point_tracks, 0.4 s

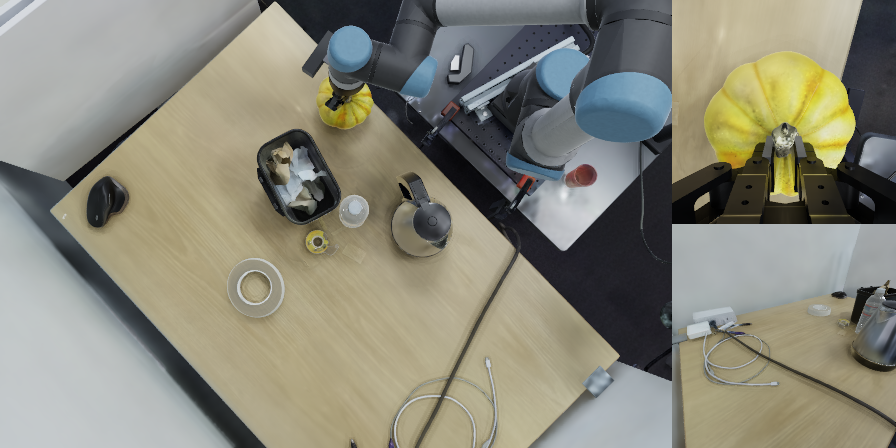R 22 -287 1378, 0 7 100, 57 -82 5, 11. Camera 1476, 0 -7 -100
0: (347.4, 76.6, 1.258)
1: (342.2, 98.7, 1.377)
2: (350.3, 87.2, 1.379)

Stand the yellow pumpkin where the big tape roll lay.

0: (347.2, 79.6, 1.277)
1: (343.6, 99.2, 1.396)
2: (348.7, 91.9, 1.397)
